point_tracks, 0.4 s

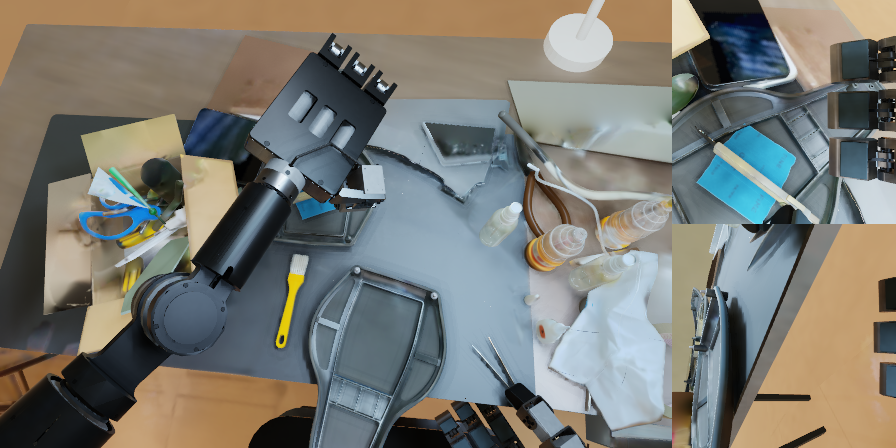R 218 241 572, -42 -86 30, 38 -47 -80, 85, tips -106 -46 143, -138 -147 136, -112 -166 137, -88 -186 129. L 0 -87 569, -25 25 94, -14 -97 22, 37, tips -113 67 130, -105 109 132, -82 128 130, -58 146 122. Camera 613, -8 -32 -95
0: (547.2, 495.3, 0.535)
1: (472.1, 406.8, 0.613)
2: (525.5, 396.5, 0.530)
3: (-0.106, -0.046, 0.143)
4: (-0.138, -0.147, 0.136)
5: (-0.112, -0.166, 0.137)
6: (-0.088, -0.186, 0.129)
10: (363.2, 115.9, 0.457)
11: (332.9, 139.7, 0.575)
12: (338.6, 179.1, 0.563)
13: (-0.113, 0.067, 0.130)
14: (-0.105, 0.109, 0.132)
15: (-0.082, 0.128, 0.130)
16: (-0.058, 0.146, 0.122)

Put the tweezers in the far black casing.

0: (540.3, 507.8, 0.532)
1: (467.6, 415.9, 0.611)
2: (520.8, 407.7, 0.528)
3: (-0.105, -0.047, 0.142)
10: (363.1, 115.7, 0.457)
11: (332.9, 139.9, 0.575)
12: (338.6, 178.8, 0.563)
13: (-0.113, 0.067, 0.129)
16: (-0.058, 0.145, 0.122)
